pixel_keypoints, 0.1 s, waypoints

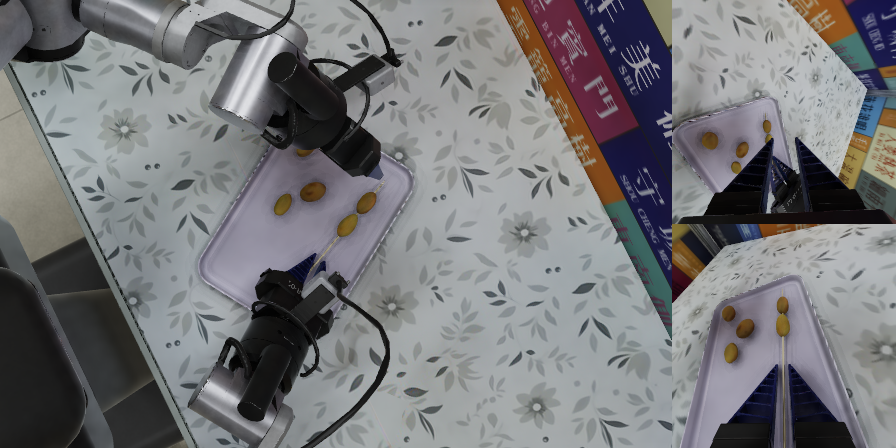R -27 56 1289, 34 -66 67, 74 63 24, 16. L 46 -77 1168, 49 28 83, 62 56 -56, 33. Camera 1307, 1 -5 -100

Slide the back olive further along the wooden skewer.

R453649480473545480495571481 L490365500548432499521398501
